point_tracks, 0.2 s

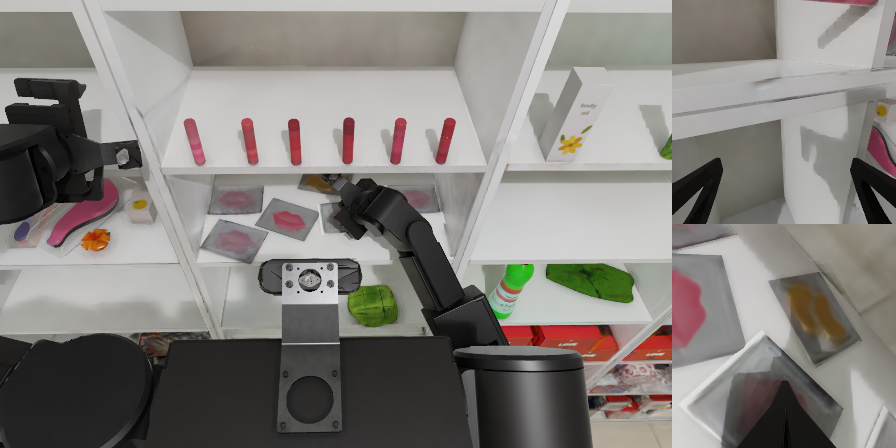R 16 -35 931, -41 -9 91, 63 -75 21, 0. L -322 -123 592, 1 -48 88, -3 88 48, 100. Camera 715, 1 -65 -76
0: (372.1, 210.3, 0.822)
1: (340.6, 210.1, 0.929)
2: (346.9, 202.8, 0.933)
10: (31.1, 162.2, 0.487)
11: (96.0, 171.4, 0.621)
12: (74.6, 80.4, 0.563)

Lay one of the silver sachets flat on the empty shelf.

0: (374.0, 209.3, 0.823)
1: (343.0, 209.2, 0.930)
2: (349.2, 201.9, 0.934)
10: (31.1, 162.2, 0.487)
11: (95.9, 171.3, 0.621)
12: (74.6, 80.6, 0.563)
